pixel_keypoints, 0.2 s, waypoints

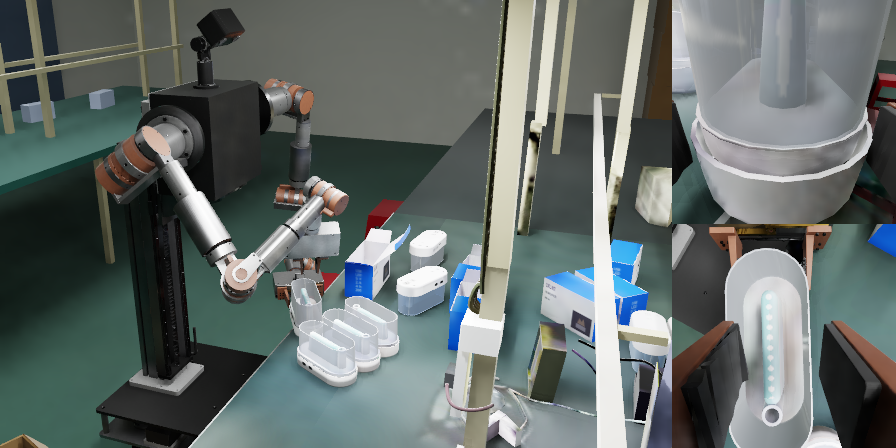R -71 115 1840, -6 71 70, 99 -6 15, 33. L -94 217 1957, 18 39 -91, -98 6 -17, 72. Camera 906, 0 -94 -34

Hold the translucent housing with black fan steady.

R474538501464584501480582500 L462585500453616500481612500
